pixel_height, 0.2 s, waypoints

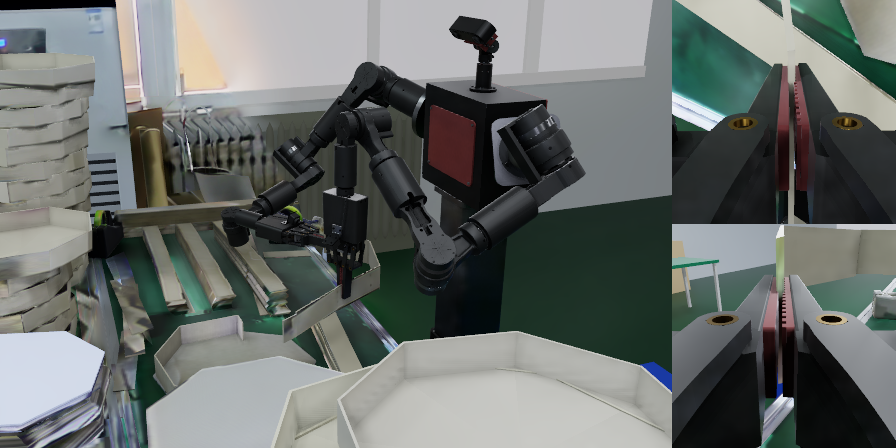R -16 708 1798, 78 0 -63, -63 0 -78, 2. L 18 694 1484, -1 100 0, -75 0 67, 2. Camera 920, 0 34 94, 100 0 0

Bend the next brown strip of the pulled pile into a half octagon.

R329243213499500501498 L344290227500501500524
